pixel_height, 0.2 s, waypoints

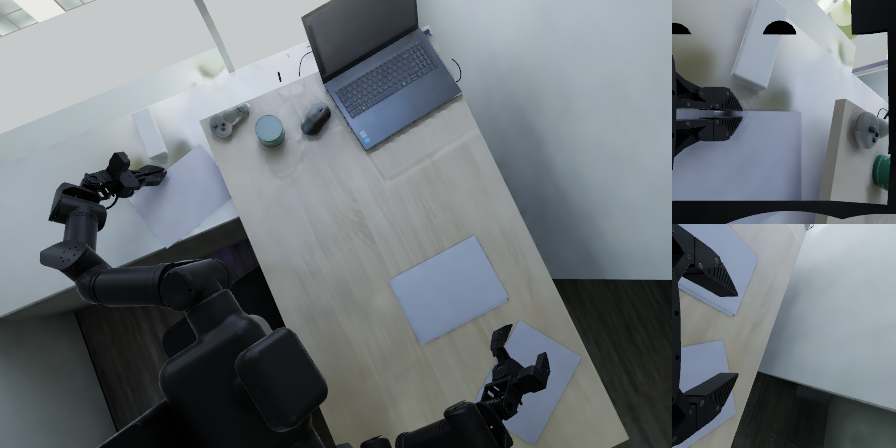R 513 1231 -165, 52 58 62, 76 1 -65, 108. L -575 1440 327, 45 81 37, 63 0 -77, 8. Camera 1375, 0 99 11, 100 0 0

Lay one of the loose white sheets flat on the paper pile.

L152172006500500500492
